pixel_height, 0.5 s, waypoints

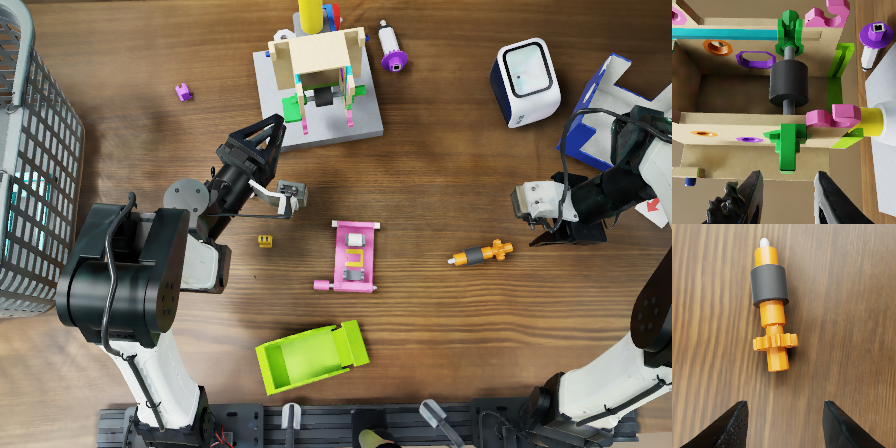R 300 828 241, -46 88 -12, -10 8 99, 39. L -90 754 376, 57 -4 82, 2 100 3, 26. Camera 903, 0 96 29, 100 0 0

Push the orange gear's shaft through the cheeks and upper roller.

R533232068497499502501 L277127149500500500501
